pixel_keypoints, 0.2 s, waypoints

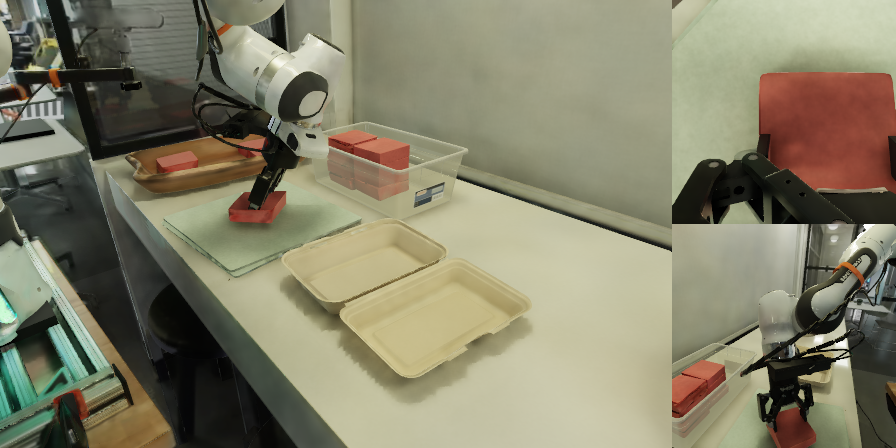R -156 -35 922, -41 77 48, 18 -45 88, 78. Camera 409, -5 -89 -45

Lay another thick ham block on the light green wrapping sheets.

R445403503420486520428468483
